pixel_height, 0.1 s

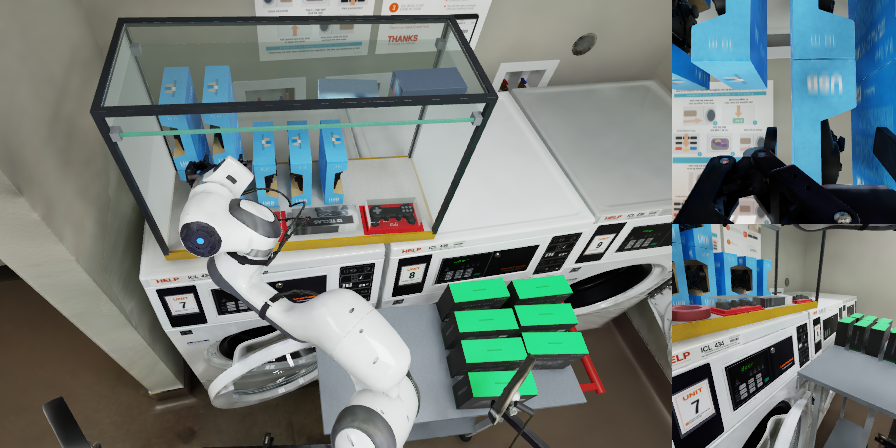R -215 732 701, -9 38 92, -100 -1 -9, 74. Camera 1028, 5 81 58, 100 -7 0

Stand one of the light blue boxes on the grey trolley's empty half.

R222156299499498499499
